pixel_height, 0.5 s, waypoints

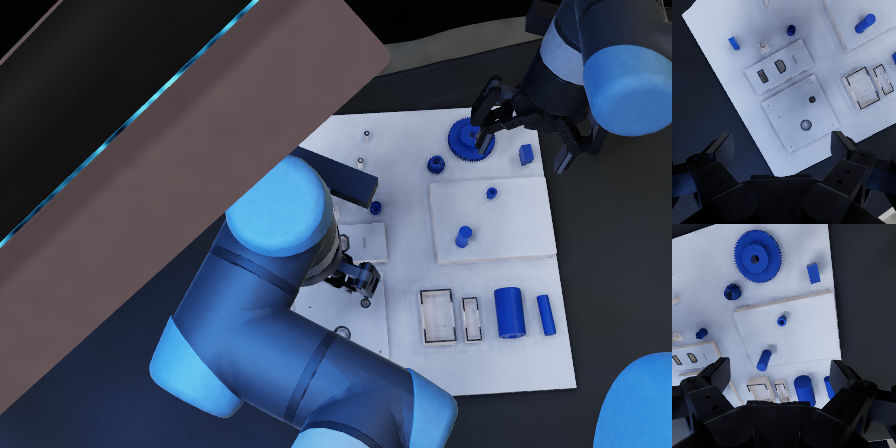R 214 917 403, -18 95 -27, 97 13 -20, 85. L -25 871 255, 6 99 12, 92 -1 -40, 85. Camera 1058, 0 94 33, 100 0 0

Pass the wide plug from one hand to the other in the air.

R512146124497497503500 L356239156502499500500
